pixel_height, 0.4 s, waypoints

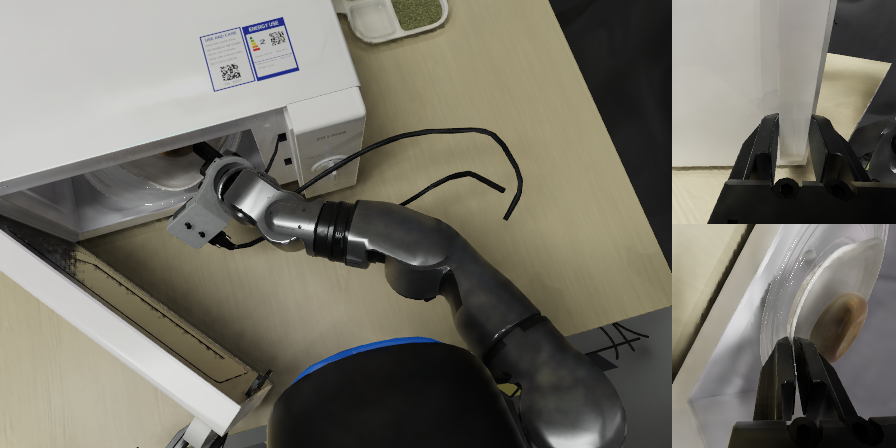R -172 619 237, -50 73 47, -64 -68 37, 3. L -138 595 -84, 59 14 80, 80 1 -59, 21. Camera 708, 0 97 25, 100 0 0

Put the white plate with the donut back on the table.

R204162098502500503497 L215425113500500500479
